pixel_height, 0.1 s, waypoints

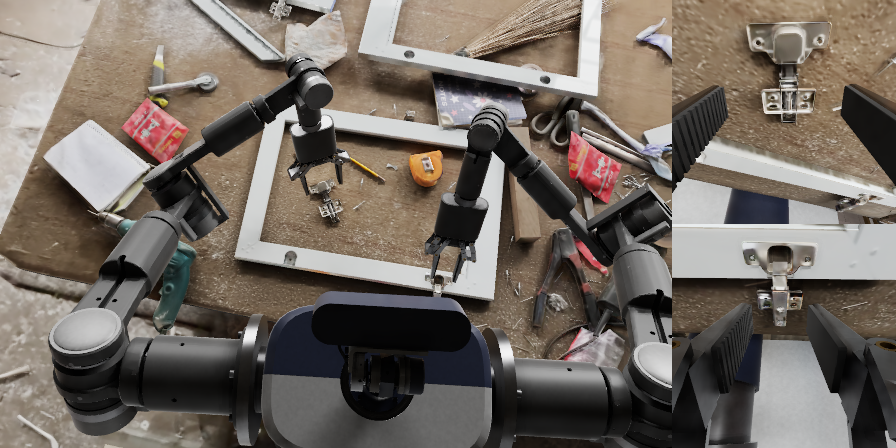R 229 1203 287, -10 83 -55, 99 0 -17, 39. L -31 1238 500, 11 94 -32, 94 1 33, 73. Camera 1296, 0 95 31, 100 0 0

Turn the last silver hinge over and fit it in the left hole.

R445275090499499499502 L324189055500500500497
